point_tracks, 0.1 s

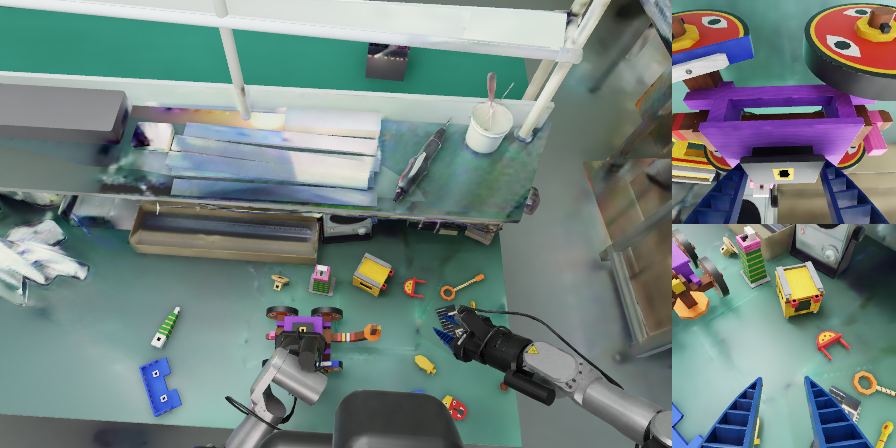R 269 256 1172, -57 -15 81, 67 -66 35, 36. L -87 285 1211, -1 -6 100, -100 -2 -1, 56. Camera 1356, 2 -45 -89
0: (482.0, 342.5, 1.076)
1: (436.2, 333.7, 1.163)
2: (449.1, 317.5, 1.182)
10: (299.5, 348.7, 1.091)
11: (287.9, 333.2, 1.211)
12: (317.1, 333.8, 1.212)

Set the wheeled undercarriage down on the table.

0: (482.1, 342.4, 1.076)
1: (436.2, 333.8, 1.163)
2: (449.3, 317.3, 1.182)
10: (308.9, 350.0, 1.099)
11: (296.5, 335.8, 1.217)
12: (320.2, 334.0, 1.221)
